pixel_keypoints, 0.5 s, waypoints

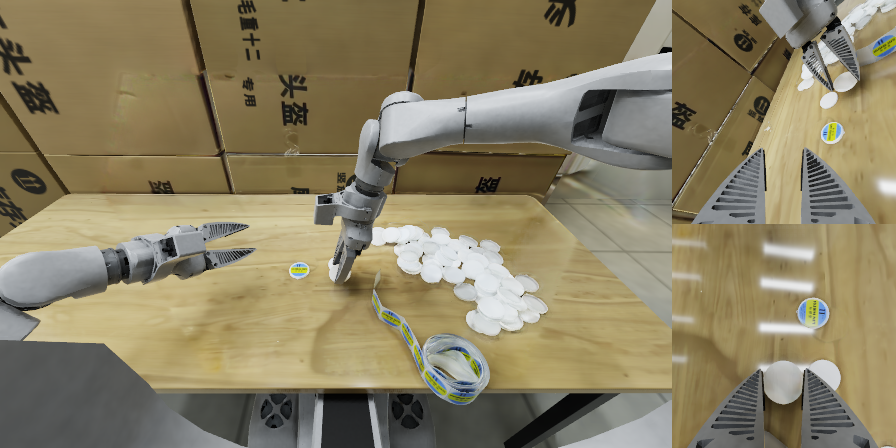R 6 115 678, -23 77 59, -9 -62 78, 52. L -211 36 634, 56 -12 82, 30 95 -6, 48. Base. Camera 564, 1 -79 -62

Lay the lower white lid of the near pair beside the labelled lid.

R510531511499598515497568506 L359538499413541500406504499 B500500500
